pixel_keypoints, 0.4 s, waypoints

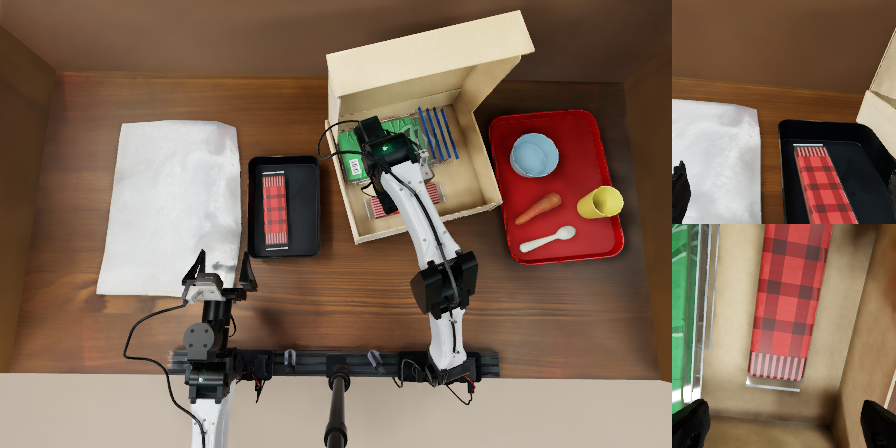R 127 -75 950, 19 19 96, 38 89 -25, 74. L -241 72 874, 5 -96 26, 99 2 -12, 95. Camera 1056, 0 -18 -98

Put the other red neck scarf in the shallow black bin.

R560421498556418499570475496 L382634500414551500364549500
